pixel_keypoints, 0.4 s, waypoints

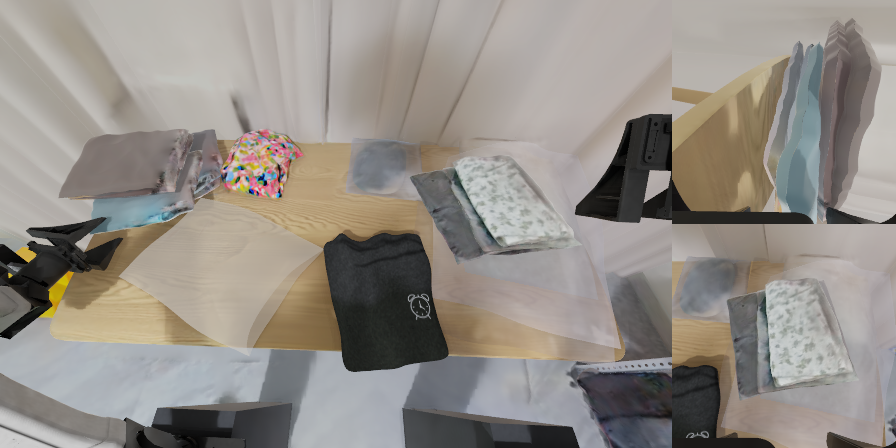R 345 -15 329, 2 -14 99, 100 3 -1, 73. L -512 18 604, 16 -69 70, 0 -71 -70, 64. Camera 571, 0 -54 -84

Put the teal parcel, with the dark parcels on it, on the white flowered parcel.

R895502501 L237553528268470521290512527
